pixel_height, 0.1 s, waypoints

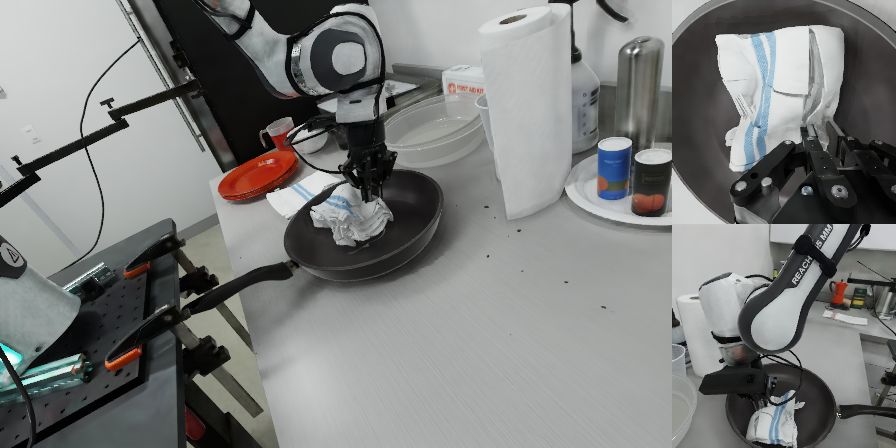R -57 383 671, -20 97 -16, 80 26 54, 15. Camera 429, -18 52 84, 94 34 0

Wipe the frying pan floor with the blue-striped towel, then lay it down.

R367201036503502501485
